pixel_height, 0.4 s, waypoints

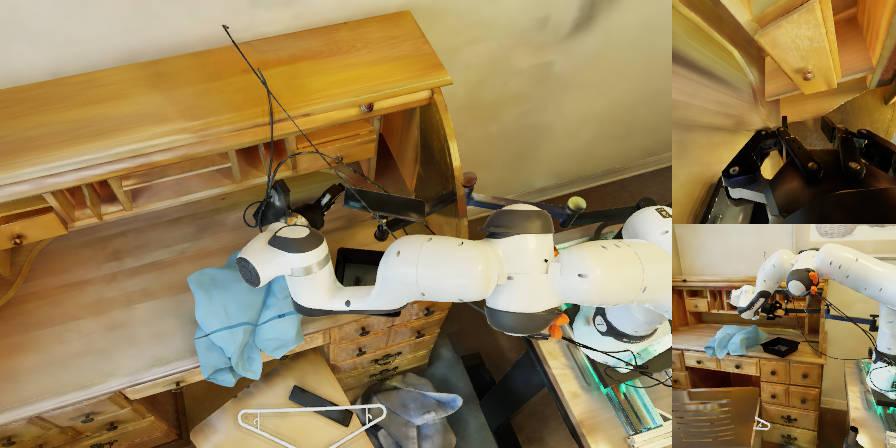R -2 1040 738, 49 36 79, 47 -87 11, 52. Camera 1411, 0 85 53, 100 0 0

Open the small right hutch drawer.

R339161375503496480499
